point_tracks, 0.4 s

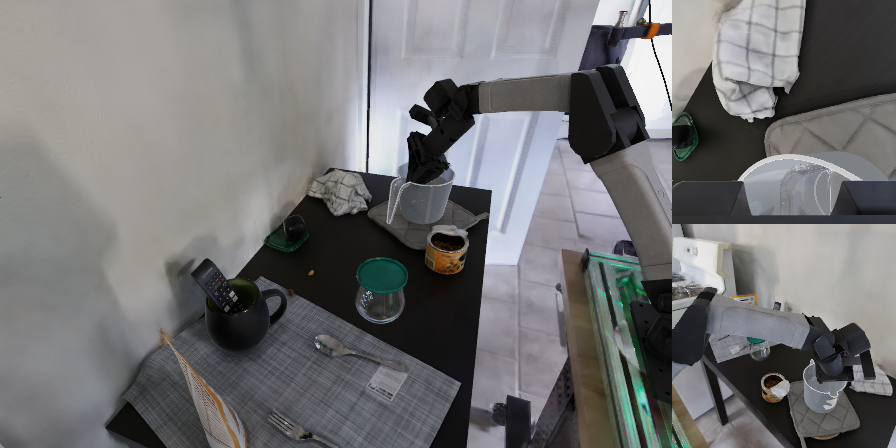R 183 -91 915, -51 55 66, 84 18 51, 19. Camera 558, -3 -82 -57
0: (447.7, 152.5, 0.836)
1: (406.2, 184.1, 0.906)
2: (418.2, 187.8, 0.925)

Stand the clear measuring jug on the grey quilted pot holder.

0: (446.2, 151.8, 0.834)
1: (407.8, 184.7, 0.908)
2: (414.0, 186.6, 0.918)
